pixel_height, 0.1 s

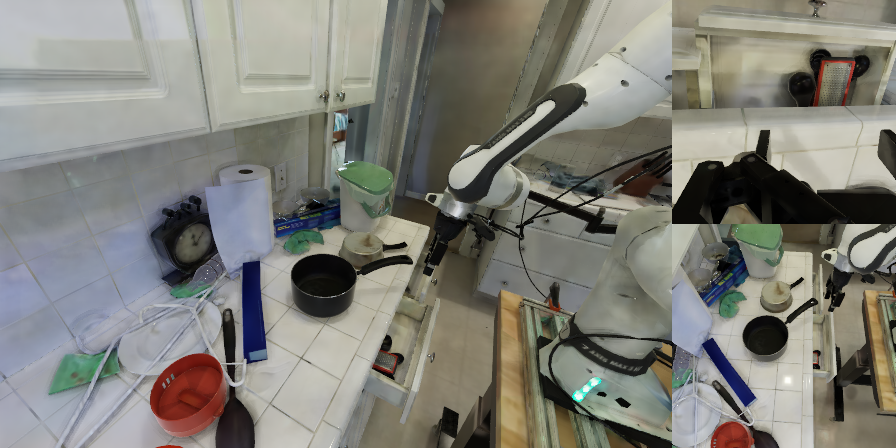R 288 476 596, -23 96 -17, -36 -24 -90, 75. Camera 585, 3 50 86, 100 -6 0

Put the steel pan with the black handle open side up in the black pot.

R424247130492489525499
